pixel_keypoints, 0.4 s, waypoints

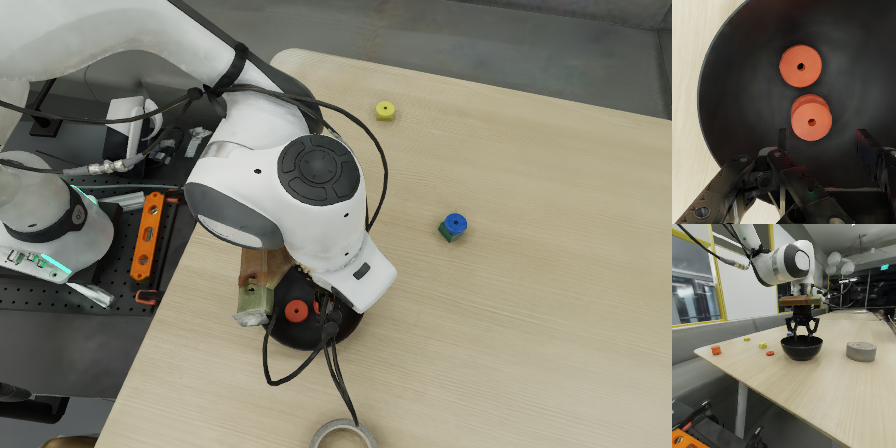R -11 104 699, 0 45 90, -1 -90 45, 51. Camera 731, 0 -46 -89

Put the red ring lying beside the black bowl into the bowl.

R468468488452566484495491493
